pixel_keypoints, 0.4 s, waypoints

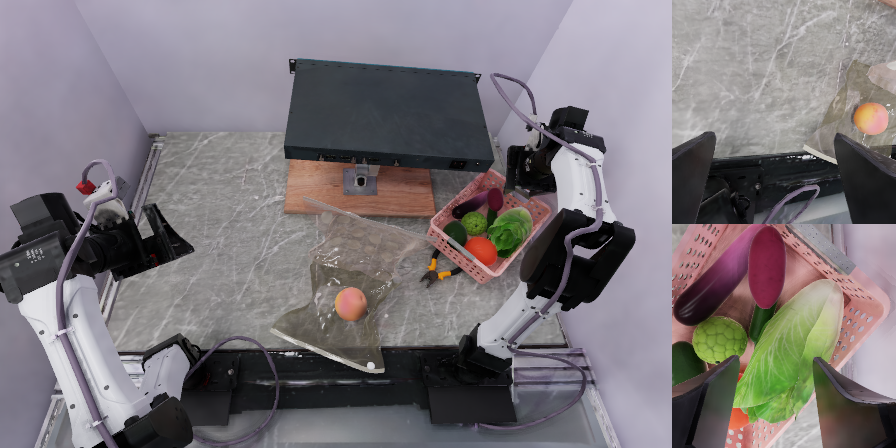R 452 -86 864, 12 7 99, 99 10 -13, 55. L -315 55 654, 24 -18 95, 90 -32 -29, 88. Camera 855, 2 -52 -86

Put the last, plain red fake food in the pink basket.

R725483280676487317720496308 L279573500356530499310557501
